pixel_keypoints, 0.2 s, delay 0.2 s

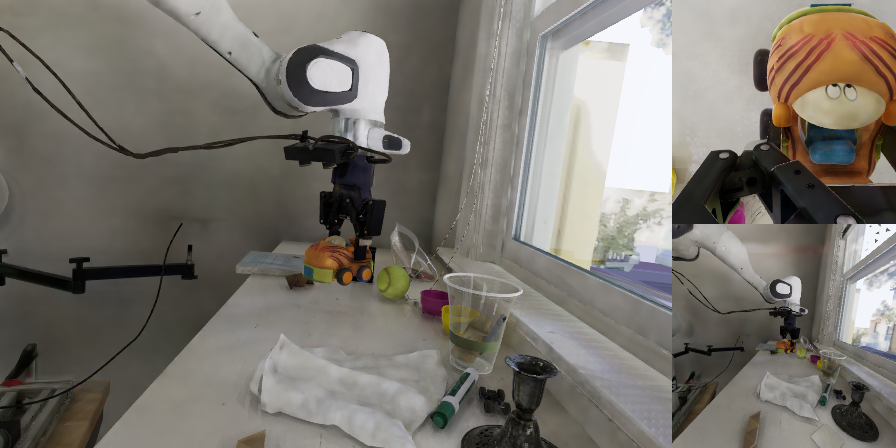R 17 48 705, -8 99 13, -62 -15 77, 66. Camera 240, 8 -99 -14

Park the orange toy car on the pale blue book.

R495432588498532611483526564
